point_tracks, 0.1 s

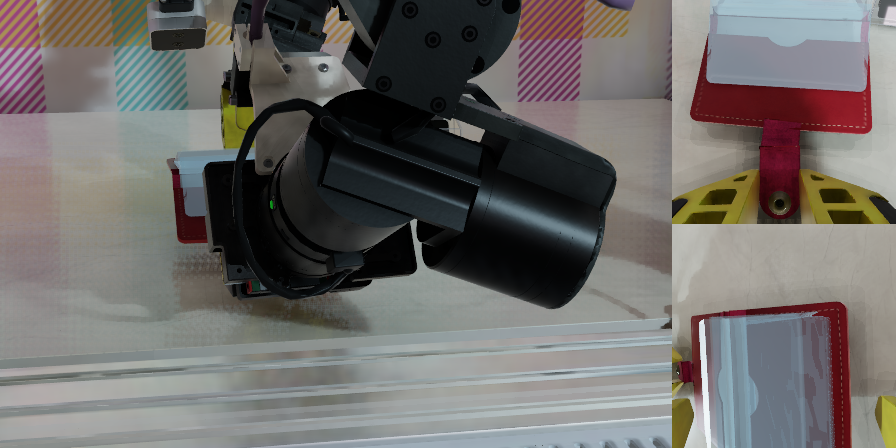R -67 -65 657, -30 92 -23, -19 18 96, 92. L -34 18 527, -26 23 94, 96 -8 28, 19. Camera 197, 0 -95 -30
0: (296.0, -7.2, 0.685)
1: (252.7, 111.6, 0.603)
2: (237.9, 154.1, 0.712)
10: (329.2, 203.0, 0.415)
11: (309.6, 251.0, 0.533)
12: (244.5, 257.0, 0.522)

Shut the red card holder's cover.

0: (302.0, -9.1, 0.677)
1: (257.8, 104.4, 0.591)
2: (241.7, 154.7, 0.699)
10: (329.6, 202.2, 0.415)
11: (294.4, 252.2, 0.530)
12: (261.2, 255.2, 0.524)
